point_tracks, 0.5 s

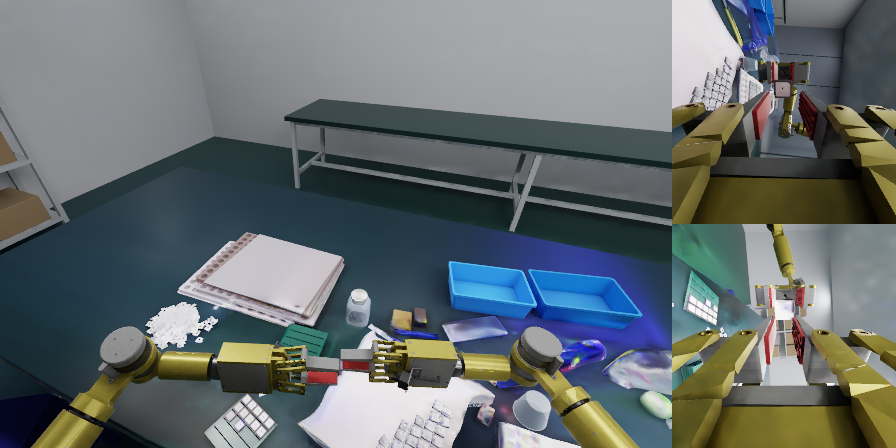R 24 266 627, -100 -6 -1, 6 -86 -51, 19. L -10 277 599, 100 5 2, 6 -86 -51, 33. Base. Camera 809, 0 -83 -55
0: (409.2, 363.1, 0.628)
1: (347.5, 366.3, 0.636)
2: (349.0, 353.5, 0.617)
10: (266.1, 369.3, 0.596)
11: (331.1, 363.0, 0.586)
12: (329.7, 380.6, 0.612)
base: (0.000, 0.000, 0.000)

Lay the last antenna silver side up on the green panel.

0: (409.3, 363.1, 0.628)
1: (347.9, 364.1, 0.633)
2: (348.9, 355.8, 0.620)
10: (269.9, 370.1, 0.597)
11: (335.0, 363.9, 0.586)
12: (333.4, 381.3, 0.613)
